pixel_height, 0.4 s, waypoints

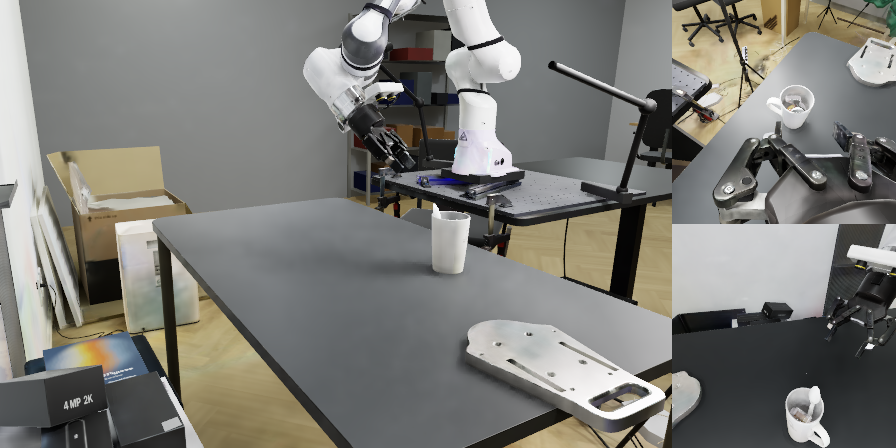R 160 188 1216, 64 69 -35, -48 0 -88, 71. Camera 417, 0 26 97, 100 0 0

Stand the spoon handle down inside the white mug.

R405166231501500501499
